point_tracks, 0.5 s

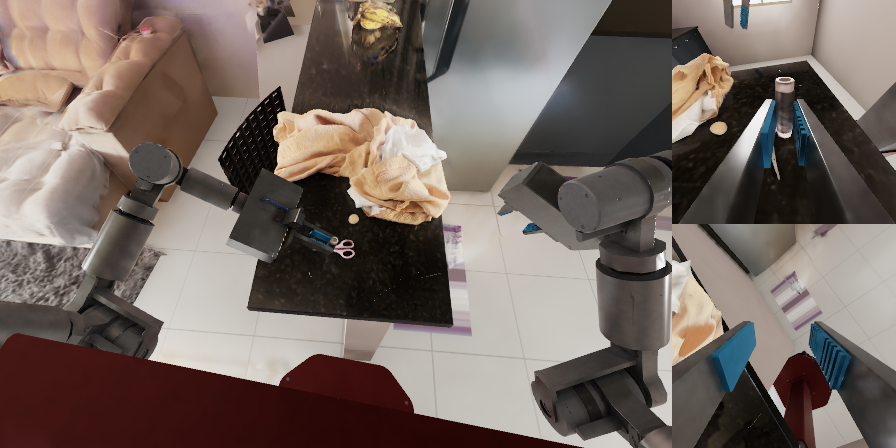R 343 -10 605, 8 12 99, 76 64 -14, 47. L -17 36 600, 87 42 27, -27 85 -45, 14. Base. Head 10 59. Camera 600, 0 -52 -85
0: (555.5, 208.6, 0.486)
1: (502.7, 207.7, 0.609)
2: (532.6, 230.4, 0.600)
10: (267.6, 216.1, 0.568)
11: (324.1, 251.5, 0.593)
12: (329.3, 235.4, 0.608)
base: (0.000, 0.000, 0.000)
head: (0.176, 1.032)

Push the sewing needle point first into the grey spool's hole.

0: (493.2, 218.7, 0.481)
1: (458.9, 235.8, 0.599)
2: (472.7, 257.8, 0.581)
10: (269.2, 243.8, 0.605)
11: (327.6, 270.0, 0.603)
12: (331.5, 256.5, 0.618)
base: (0.000, 0.000, 0.001)
